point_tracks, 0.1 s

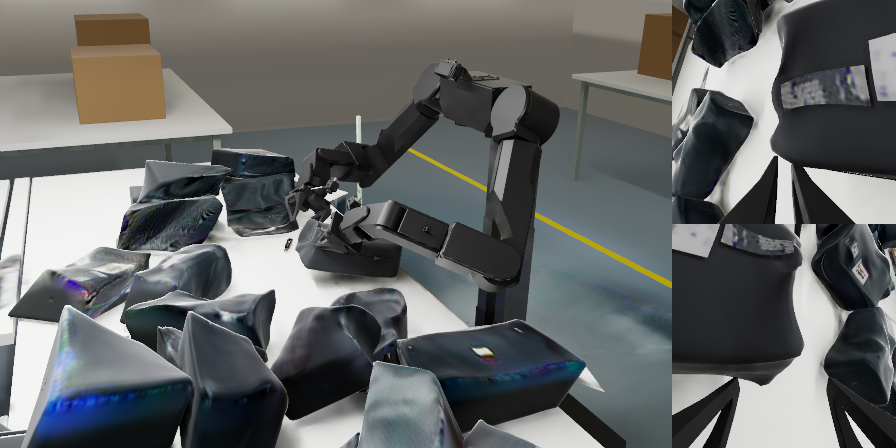R -85 2 1925, -18 81 -56, -73 -49 -48, 68. L -34 48 1786, -69 32 65, 69 54 48, 10. Camera 790, 0 -94 -34
0: (312.5, 189.2, 1.992)
1: (316.0, 232.7, 1.946)
2: (291.1, 216.4, 1.904)
10: (357.0, 228.2, 1.709)
11: (326.4, 246.8, 1.794)
12: (317.8, 240.4, 1.779)

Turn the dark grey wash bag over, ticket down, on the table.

0: (310.8, 200.5, 1.996)
1: (314.9, 244.1, 1.949)
2: (289.5, 228.1, 1.907)
10: (351.6, 241.6, 1.718)
11: (322.4, 260.2, 1.803)
12: (313.7, 254.3, 1.789)
